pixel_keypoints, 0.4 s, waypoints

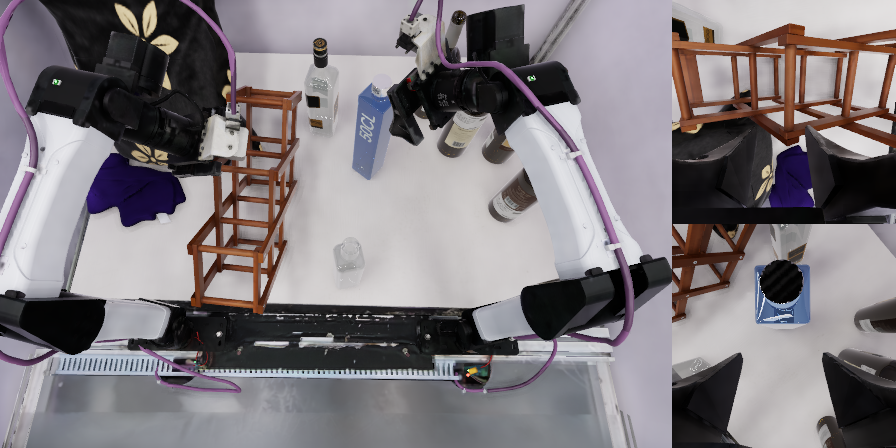R 129 -198 647, -56 -24 79, 66 -71 26, 84. L -203 -116 637, 56 13 82, -10 99 -10, 46. Camera 830, 0 -33 -94

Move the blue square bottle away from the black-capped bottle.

R629333500553363499591305501 L320371503384438497390379501
